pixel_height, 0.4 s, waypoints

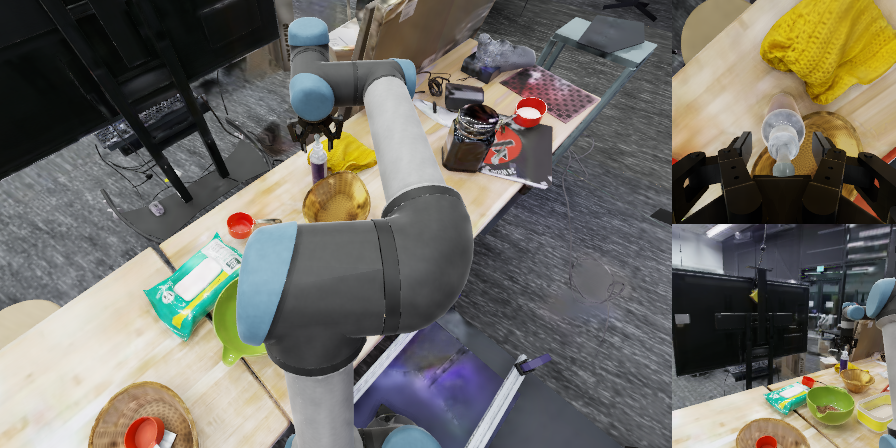R -53 600 601, 0 100 -1, 100 0 9, 55. Camera 771, 0 86 52, 100 0 0

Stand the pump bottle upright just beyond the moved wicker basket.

R318146171501500500499
